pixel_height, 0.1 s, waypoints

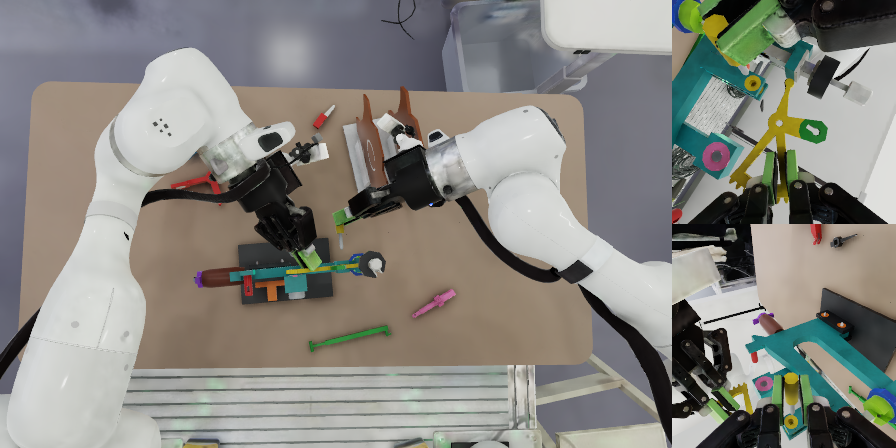R 63 798 78, -81 48 -34, 49 87 5, 12. L 4 738 4, 54 32 -78, 56 -83 5, 7. Camera 1020, 6 99 8, 100 -6 0

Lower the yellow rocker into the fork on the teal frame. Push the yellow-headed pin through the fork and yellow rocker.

R344217223500500500488 L310261271500500500493
